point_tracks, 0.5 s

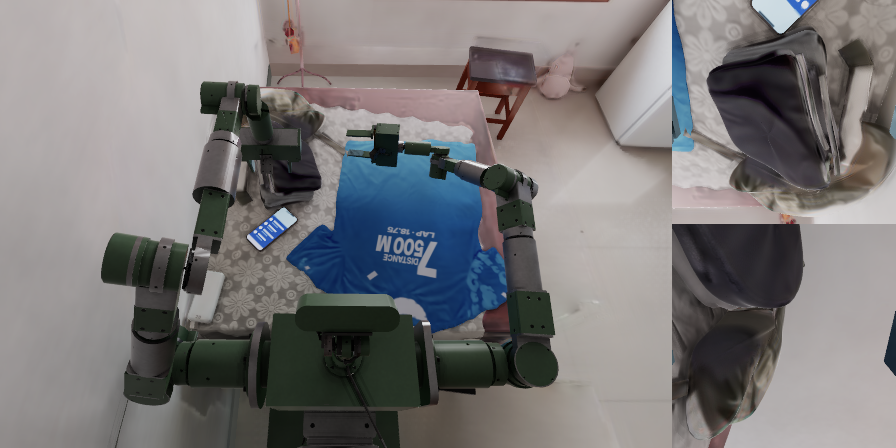R 51 -261 1197, -98 -11 17, -10 -50 -86, 86. L -162 -145 925, -6 27 96, -100 -1 -6, 86. Camera 1073, 2 -48 -88
0: (388.9, 146.1, 1.176)
1: (352.7, 154.2, 1.242)
2: (350.7, 131.8, 1.151)
10: (265.6, 143.4, 0.809)
11: (250.1, 166.0, 0.922)
12: (292.8, 166.6, 0.928)

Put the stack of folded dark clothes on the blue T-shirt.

0: (388.8, 146.2, 1.176)
1: (352.6, 154.3, 1.242)
2: (350.7, 131.9, 1.151)
10: (264.8, 141.4, 0.812)
11: (250.4, 167.8, 0.922)
12: (293.0, 165.8, 0.928)
